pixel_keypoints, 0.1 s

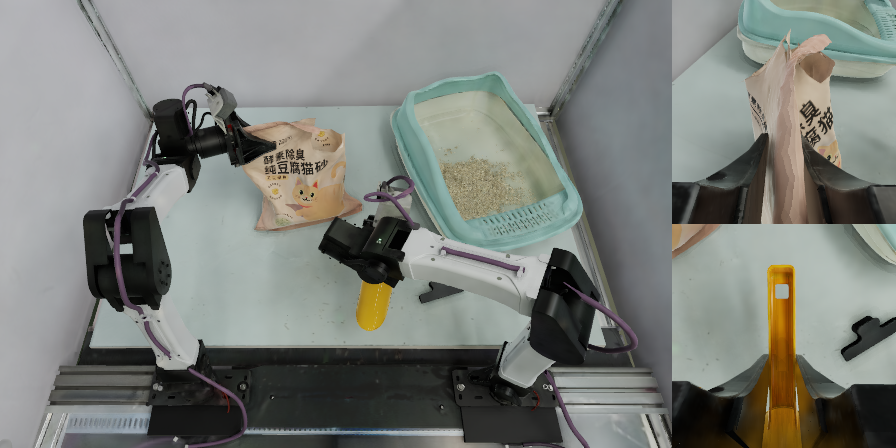R 97 58 892, 22 -23 95, 96 20 -18, 21. L -145 -176 943, 92 -29 25, 38 74 -56, 21. Camera 949, -3 -51 -86

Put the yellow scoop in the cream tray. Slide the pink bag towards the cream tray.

R555544464552514466562515472 L358390453418366460414356446
